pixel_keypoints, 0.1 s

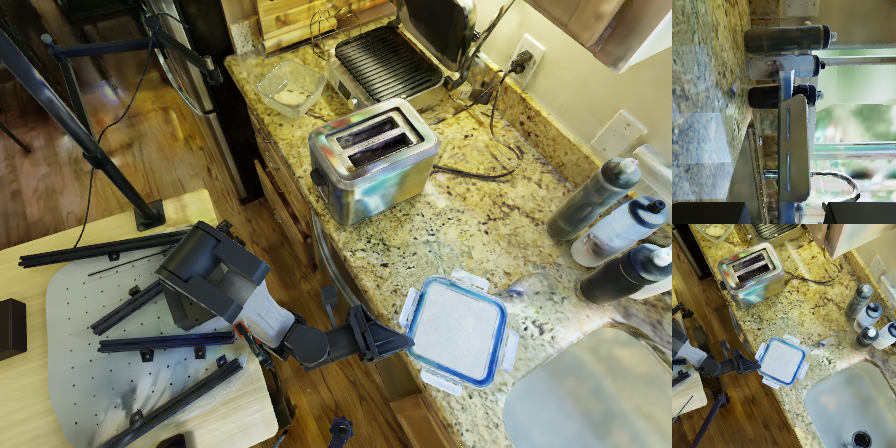R 132 224 687, 94 -29 16, 2 -44 -90, 10. Camera 826, 0 -46 -89

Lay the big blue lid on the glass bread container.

R502655478565626463566621476
